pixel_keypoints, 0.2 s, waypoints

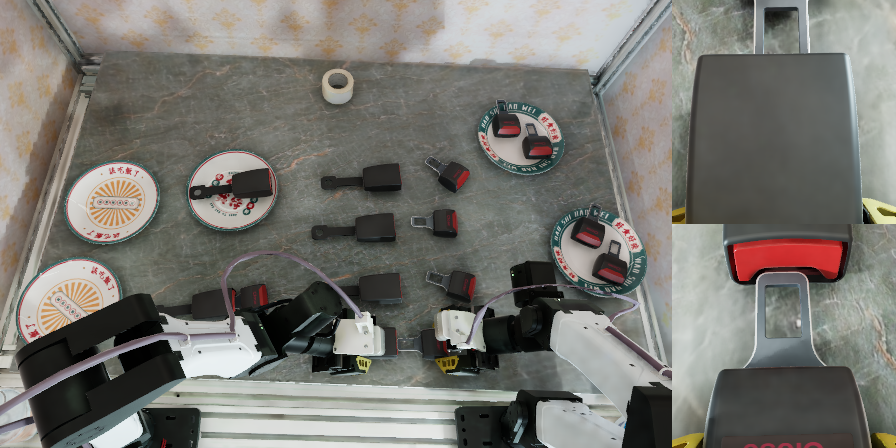R 179 203 807, -72 27 64, 1 -92 40, 53. L 47 206 813, 73 26 63, 1 92 -40, 48. Camera 839, 2 -40 -92

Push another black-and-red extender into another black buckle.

R671663502605690512604661491 L474667500528690511526668490
